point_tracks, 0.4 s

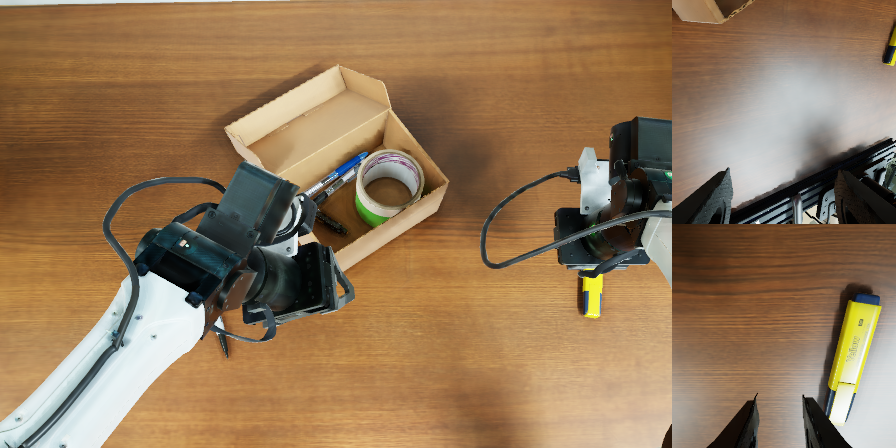R 301 32 871, -5 21 98, 100 4 4, 22. L -8 82 770, 56 24 80, 82 -28 -49, 48. Camera 916, 1 -36 -93
0: (617.6, 230.2, 0.754)
1: (558.5, 248.8, 0.870)
2: (591.0, 250.2, 0.872)
10: (259.3, 277.9, 0.674)
11: (354.2, 290.0, 0.753)
12: (304.1, 304.2, 0.787)

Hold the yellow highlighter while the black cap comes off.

0: (643.9, 240.7, 0.756)
1: (585.8, 256.0, 0.874)
2: (618.4, 259.9, 0.873)
10: (268.5, 268.2, 0.653)
11: (375.5, 279.3, 0.719)
12: (327.1, 293.0, 0.760)
